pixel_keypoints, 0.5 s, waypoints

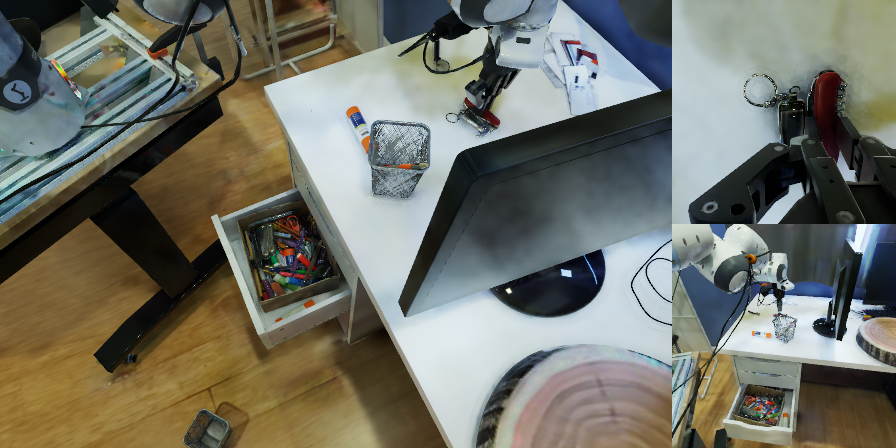R 288 -231 843, 1 46 89, 79 -54 27, 20. Camera 666, 0 -46 -89

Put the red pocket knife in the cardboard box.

R648191397624283415632275409
